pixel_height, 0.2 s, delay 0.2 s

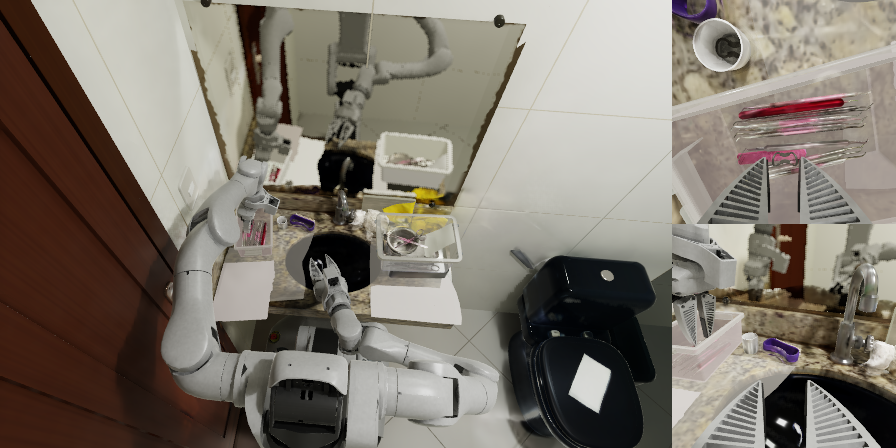R -26 1202 660, -27 37 89, 96 0 29, 41. L -294 1263 836, -20 98 4, -17 0 -98, 30. Camera 1303, 2 83 56, 100 -2 0

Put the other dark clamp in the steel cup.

R320261101500500500499 L249229027499500500501
